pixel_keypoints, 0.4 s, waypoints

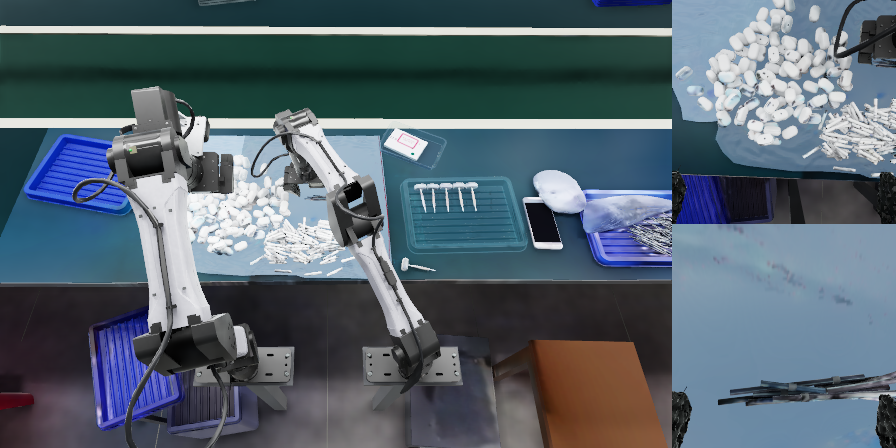R -54 -86 1100, 15 49 86, 99 -3 -16, 93. L -247 -83 760, -4 1 100, 100 -2 4, 94. Camera 945, 1 -49 -87

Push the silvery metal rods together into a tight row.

R471411497459455497504452496 L345419500
